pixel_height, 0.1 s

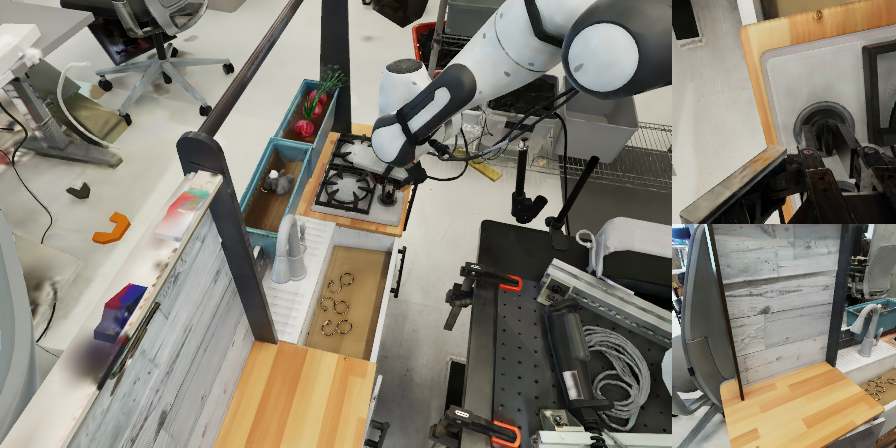R 132 791 754, 1 100 -1, -92 1 40, 21. Camera 945, 0 77 64, 100 0 0

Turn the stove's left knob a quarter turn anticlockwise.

R388193151501499501498
